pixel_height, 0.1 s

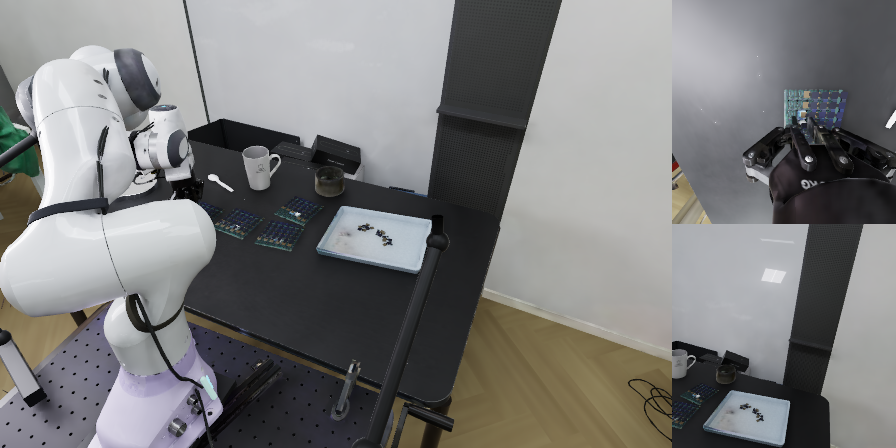R -455 836 1091, -1 100 0, 48 1 88, 23. Camera 862, -1 63 78, 100 1 0

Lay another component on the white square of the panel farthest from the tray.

R191213026500500500477
